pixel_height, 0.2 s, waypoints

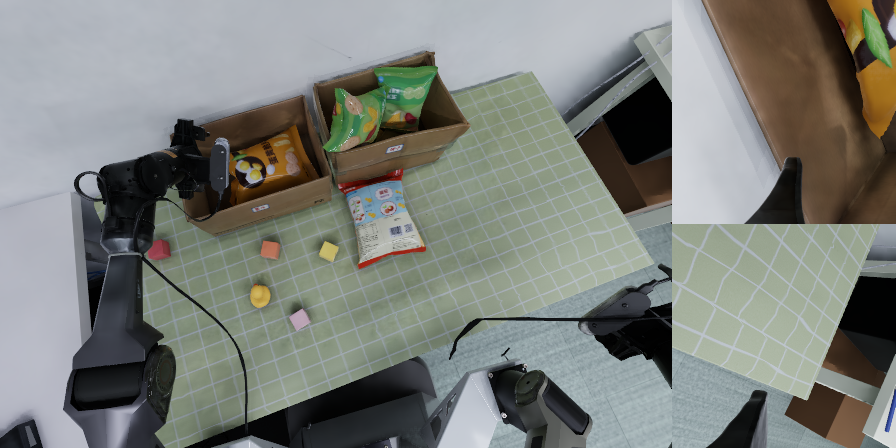R 468 508 24, 36 71 60, 43 -70 58, 99. L -270 589 306, 4 80 60, -16 60 -79, 72. Camera 763, 0 97 26, 100 0 0

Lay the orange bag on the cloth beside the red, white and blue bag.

R637294254500500500501 L205156160499500500499
